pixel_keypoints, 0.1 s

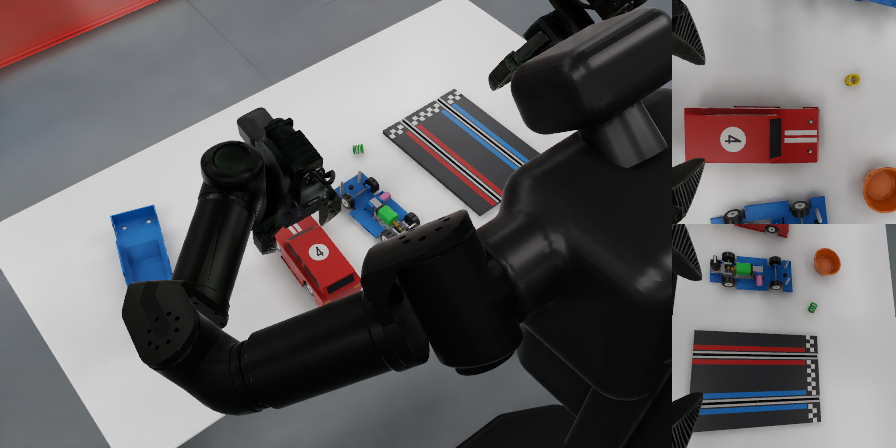R 284 -229 1349, -37 43 82, 74 -39 54, 96. L -59 28 1296, -1 49 87, 83 -48 28, 84. Camera 1170, -1 -62 -78

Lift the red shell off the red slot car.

R710230500646312500690281500 L468466521495506517443547516
